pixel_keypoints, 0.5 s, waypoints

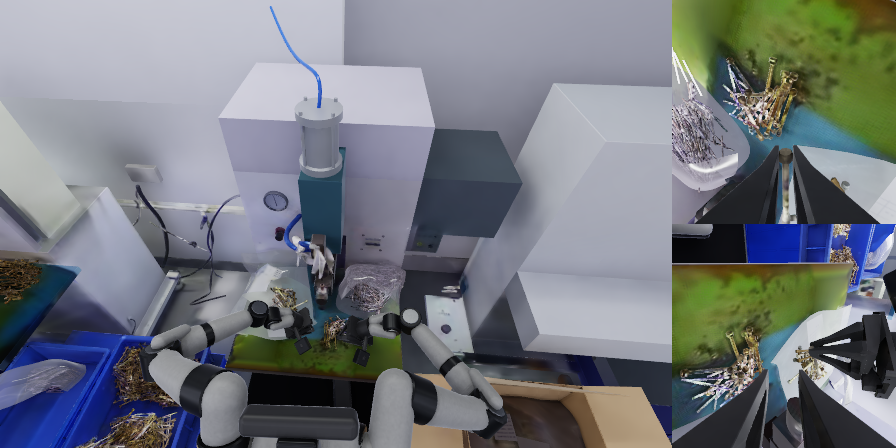R 23 381 1084, -68 46 57, -73 -51 -45, 23. L -91 378 1156, 48 51 71, -82 56 14, 10. Camera 1201, 0 -69 -72

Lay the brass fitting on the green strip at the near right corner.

R529657513509676513498667510 L463659483484680469487677467
